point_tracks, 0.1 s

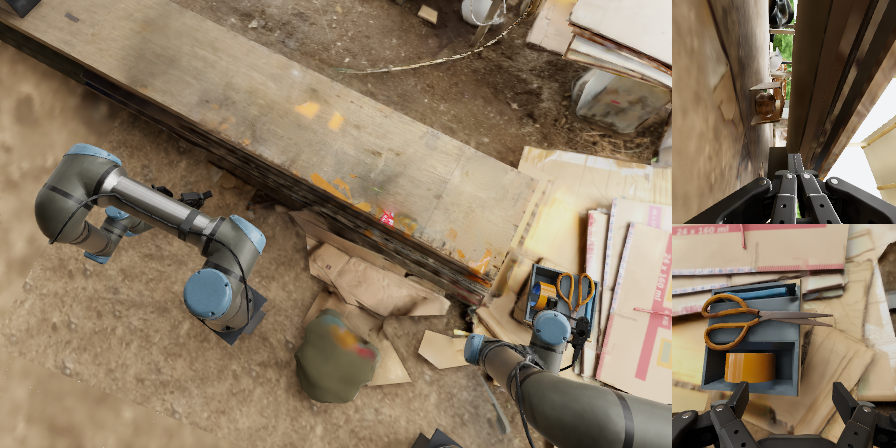R 627 291 1280, 41 17 90, -27 96 -6, 88. L -464 -108 1562, 91 -41 6, -7 -29 -96, 1. Camera 1545, 0 -31 -95
0: (547.5, 323.0, 1.173)
1: (550.4, 304.1, 1.284)
2: (541.7, 339.2, 1.277)
10: (177.8, 207.7, 1.555)
11: (207.6, 193.4, 1.552)
12: (209.6, 195.4, 1.572)

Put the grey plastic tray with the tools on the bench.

0: (544.1, 326.9, 1.188)
1: (548.5, 308.5, 1.298)
2: (537.8, 342.6, 1.293)
10: (177.8, 207.7, 1.555)
11: (207.6, 193.4, 1.552)
12: (209.5, 195.4, 1.572)
